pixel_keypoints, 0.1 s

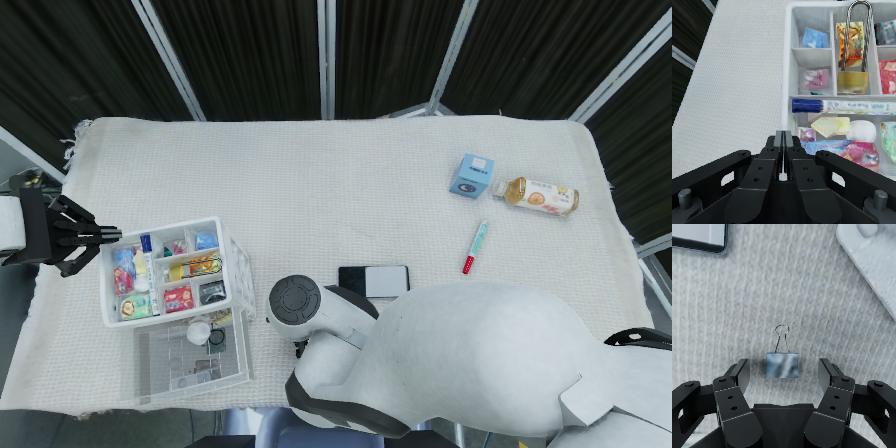R -80 219 797, -8 36 93, 17 92 -35, 61. L -383 18 621, 41 0 91, 23 97 -11, 1. Camera 851, 1 -36 -93

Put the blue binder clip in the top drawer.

R462640505459621505465682502 L192523505276528504275514503
